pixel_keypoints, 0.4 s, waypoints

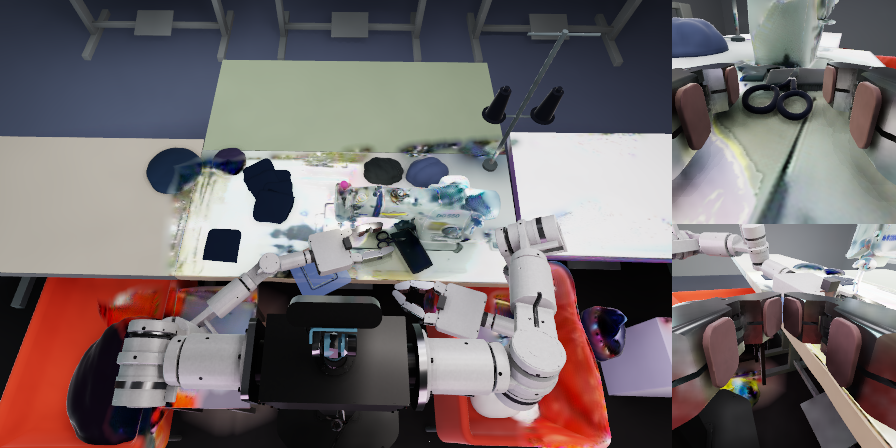R 195 223 1336, -91 -25 33, 38 -82 42, 17. L 184 55 1508, 94 -22 26, 32 83 -45, 96. Camera 1393, -1 -46 -89

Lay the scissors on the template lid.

R594617500 L518533501553544499541500502
